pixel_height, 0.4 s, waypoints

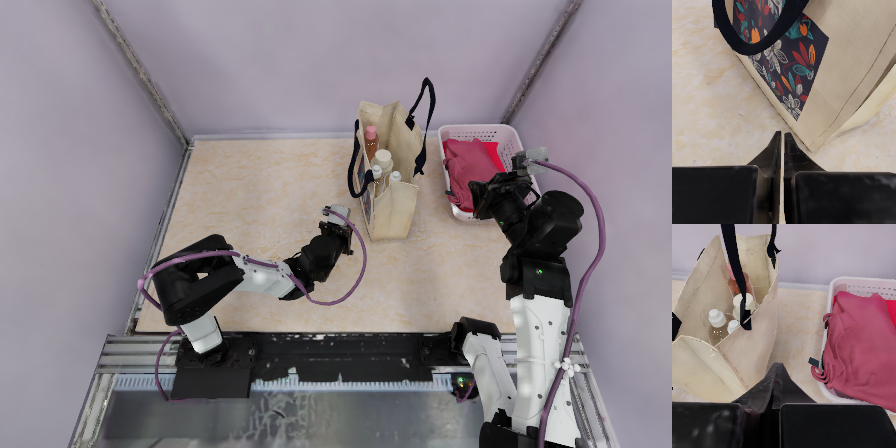R 276 530 400, -21 10 97, 98 10 20, 0. L 17 732 418, 43 16 89, 90 -12 -42, 0. Camera 854, -3 86 50, 100 3 0

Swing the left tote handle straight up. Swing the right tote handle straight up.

R474184325 L355221137503503494500
